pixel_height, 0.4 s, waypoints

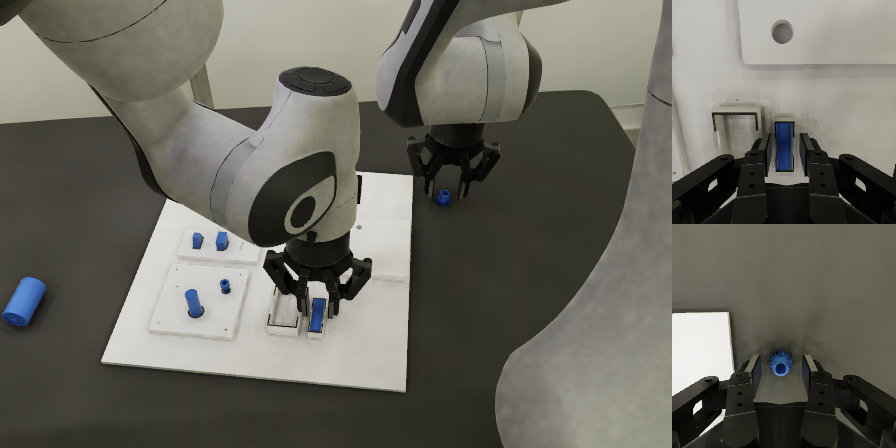R 168 669 689, 0 100 0, 99 0 -12, 37. L -24 666 469, -1 100 -7, 99 1 -11, 26. Camera 702, 0 74 67, 100 0 0

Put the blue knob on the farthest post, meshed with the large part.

R446187032500500500501 L303275099501500499501
